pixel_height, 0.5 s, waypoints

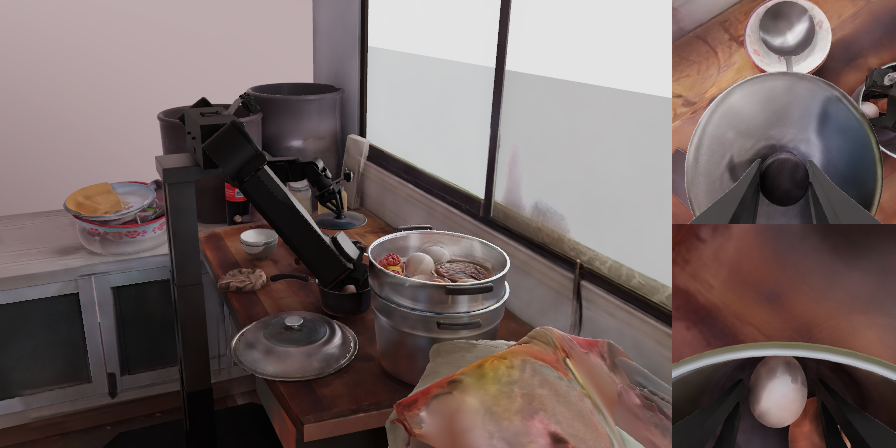R 47 880 1818, 9 94 33, 89 8 -45, 54. L 12 685 2011, 52 85 -11, -22 1 -97, 34. Camera 923, 0 34 94, 100 0 0

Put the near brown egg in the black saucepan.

R348268118515568510499 L339211236500500500496
